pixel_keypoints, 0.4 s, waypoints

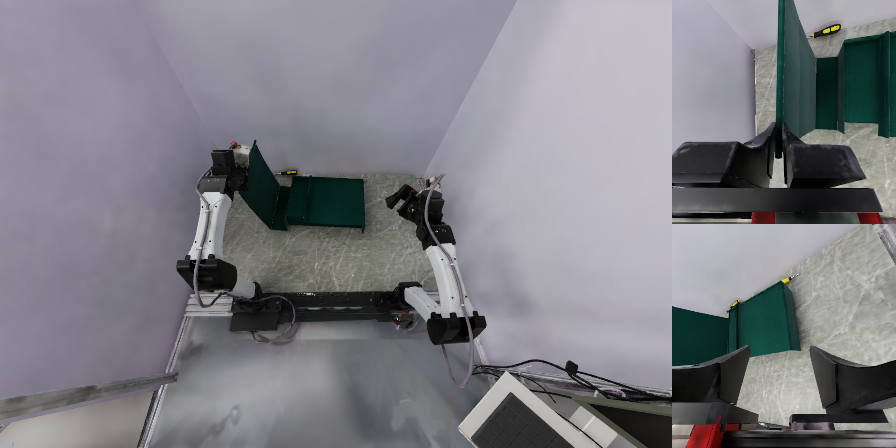R 236 -79 820, -13 -55 82, 83 39 40, 87. L -371 -164 834, -17 -37 91, 96 16 24, 9. Camera 965, 3 -51 -86

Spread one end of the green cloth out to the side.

R558499520539465523557479511 L385454518396440507391438508
